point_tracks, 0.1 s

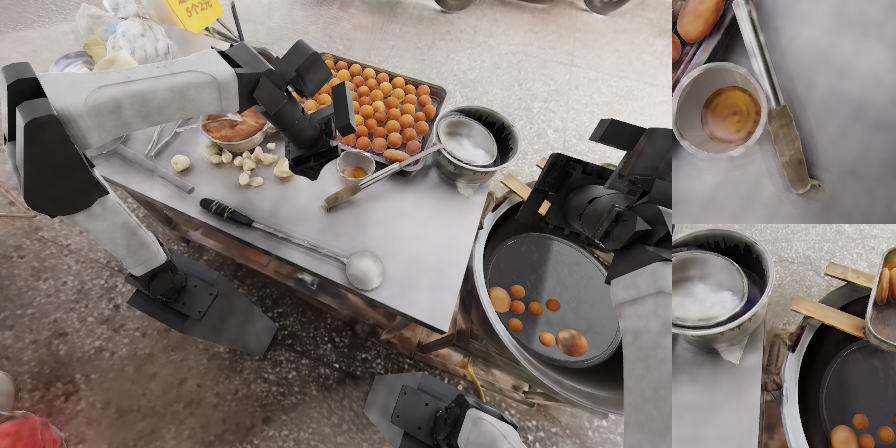R 337 -8 490, 30 -28 91, 91 38 -18, 73. L -51 -116 639, 46 34 82, 8 90 -42, 42. Camera 946, 0 -45 -89
0: (579.4, 245.0, 0.380)
1: (517.7, 208.6, 0.498)
2: (577.7, 230.2, 0.482)
10: (275.4, 134.6, 0.541)
11: (312.2, 180.7, 0.625)
12: (310.8, 156.1, 0.652)

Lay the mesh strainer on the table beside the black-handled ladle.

0: (579.4, 245.0, 0.380)
1: (517.7, 208.6, 0.498)
2: (577.6, 230.3, 0.482)
10: (313.6, 131.3, 0.542)
11: (353.3, 168.8, 0.627)
12: (342.7, 146.9, 0.654)
